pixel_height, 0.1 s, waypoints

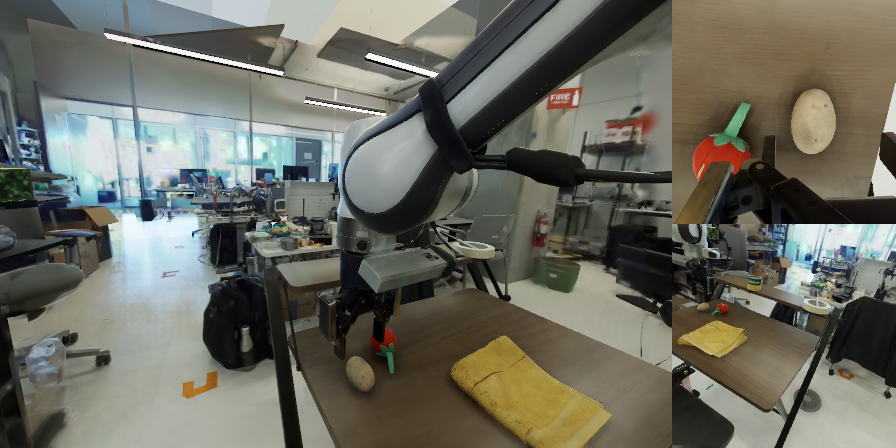R 48 269 367, 1 100 0, -84 0 -54, 76. Camera 340, 1 18 98, 100 -3 0

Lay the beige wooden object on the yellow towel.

R359347070500500500500
